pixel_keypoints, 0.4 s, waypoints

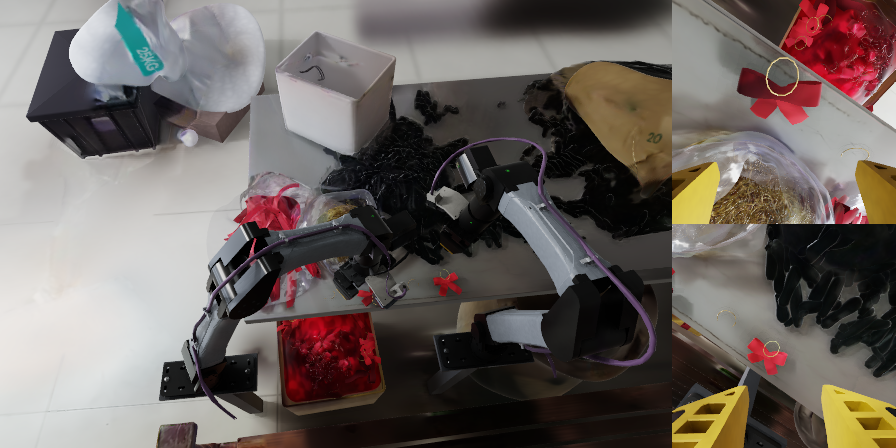R 268 29 863, -10 42 90, 70 -61 37, 42. L 66 130 911, 1 50 87, -77 55 -31, 83. Camera 915, -1 -52 -85

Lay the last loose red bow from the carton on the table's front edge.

R642484500612532501626508499 L520529442504598433537549448
